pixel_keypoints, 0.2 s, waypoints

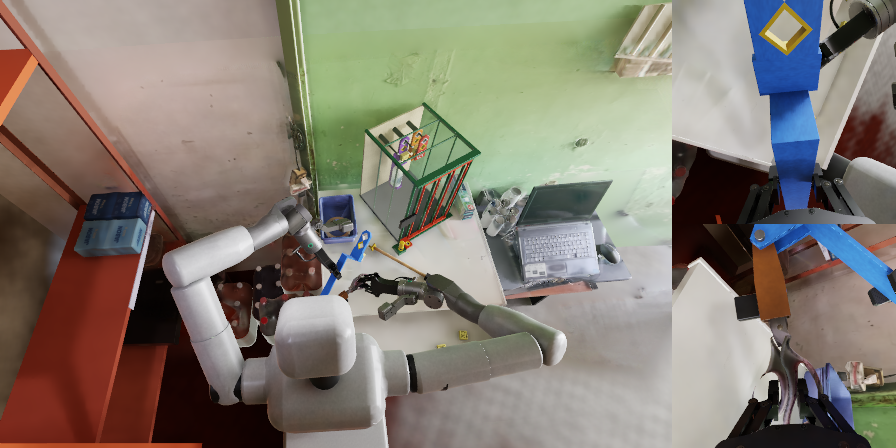R 86 202 1232, -89 -7 46, -20 -84 -50, 16. L -2 159 1145, 44 67 60, 51 36 -78, 30. Camera 1241, -1 -52 -85

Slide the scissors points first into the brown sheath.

R557590491525588491523581497 L482539500501576510497571490
